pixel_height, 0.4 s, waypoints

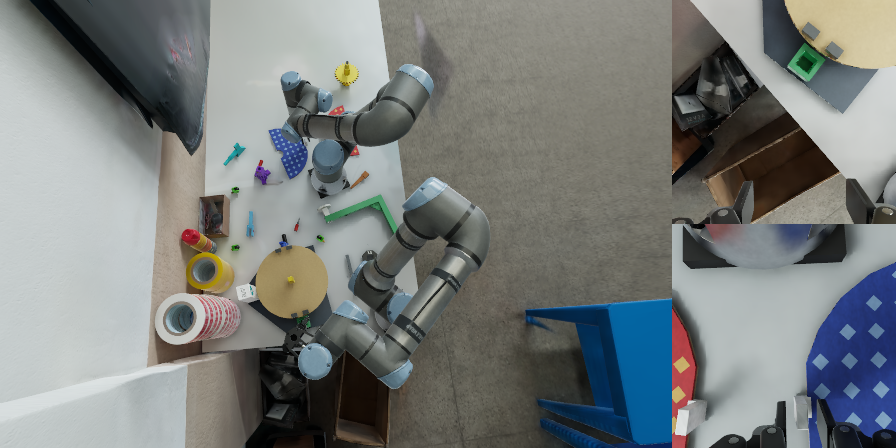R -132 1393 756, 9 97 -23, -92 -1 -39, 25. L -48 1158 -83, 0 100 1, 58 -1 82, 66. Camera 1429, 0 96 26, 100 0 0

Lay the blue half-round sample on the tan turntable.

R306141029499499498501 L320350272500500500501
